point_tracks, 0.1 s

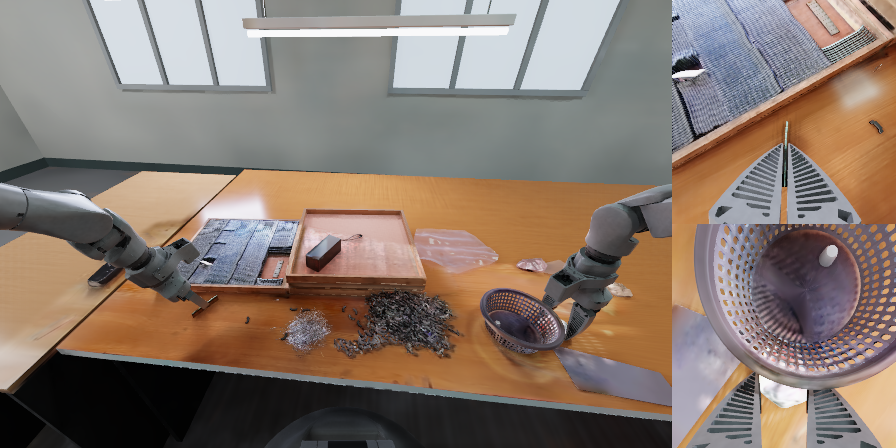R 582 265 717, 6 82 56, -30 -52 80, 62. L -377 227 770, 20 63 75, 82 31 -48, 3. Base. Camera 630, 0 -84 -54
0: (575.8, 293.6, 0.649)
1: (571.6, 337.8, 0.684)
2: (541.9, 312.2, 0.750)
10: (176.1, 284.5, 0.680)
11: (205.7, 305.7, 0.765)
12: (201.0, 302.2, 0.775)
base: (0.000, 0.000, 0.000)

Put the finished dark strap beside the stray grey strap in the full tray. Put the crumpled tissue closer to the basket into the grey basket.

0: (575.8, 293.2, 0.650)
1: (570.4, 336.3, 0.687)
2: (543.0, 312.8, 0.748)
10: (176.1, 284.6, 0.680)
11: (205.5, 305.6, 0.765)
12: (201.3, 302.5, 0.775)
base: (0.000, 0.000, 0.001)
